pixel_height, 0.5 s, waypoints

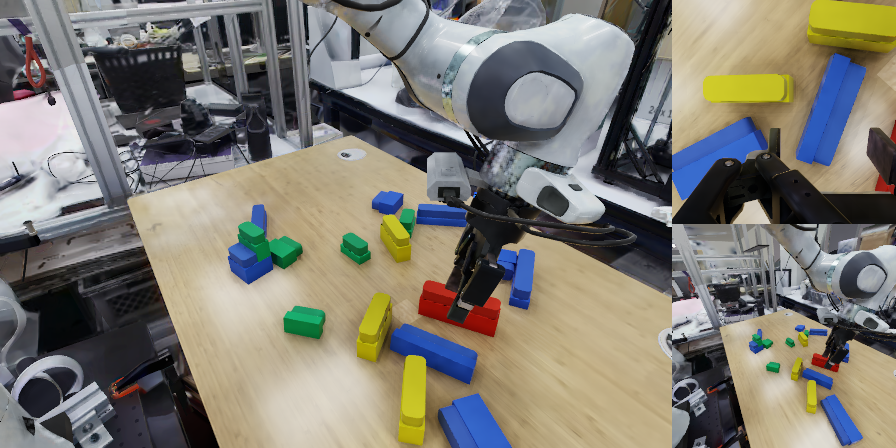R 143 392 388, -32 94 -10, 21 18 96, 64. Camera 524, -3 56 83, 100 5 0

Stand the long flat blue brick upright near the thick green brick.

R473333070478541515501
